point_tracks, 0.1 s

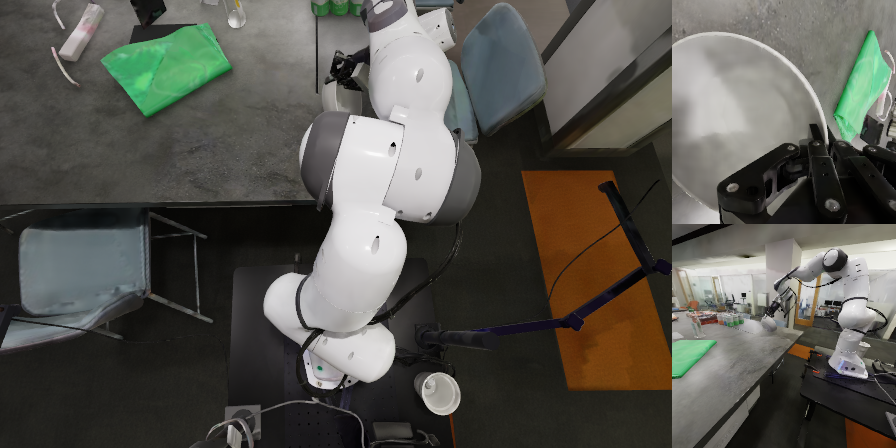R -16 -391 908, -74 4 67, -64 -38 -67, 6. Camera 903, 0 -31 -95
0: (364.9, 65.3, 0.828)
1: (333.0, 84.4, 0.917)
2: (326.9, 78.1, 0.900)

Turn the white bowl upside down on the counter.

0: (376.8, 71.7, 0.817)
1: (337.6, 82.5, 0.889)
2: (334.0, 76.8, 0.873)
